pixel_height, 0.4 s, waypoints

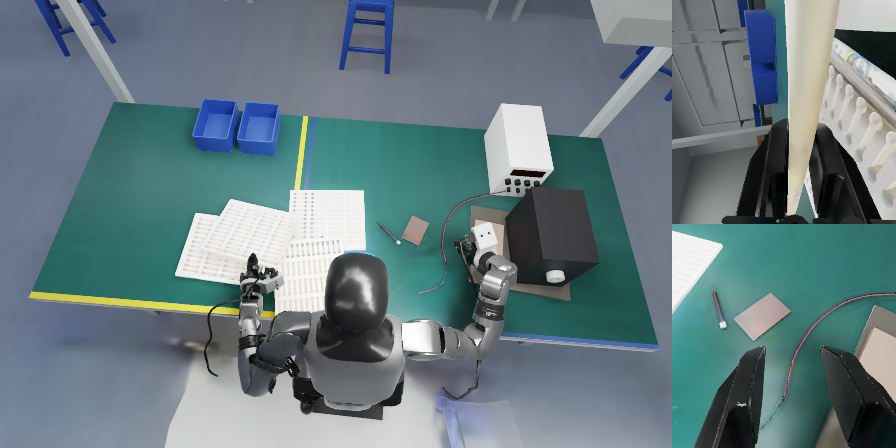R 363 993 460, -29 58 76, 93 1 36, 36. L -216 1106 453, -7 24 97, -1 97 -24, 10. Camera 1165, 2 89 46, 100 -2 0

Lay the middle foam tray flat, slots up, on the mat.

R463241171500500500501 L254258063507500502490
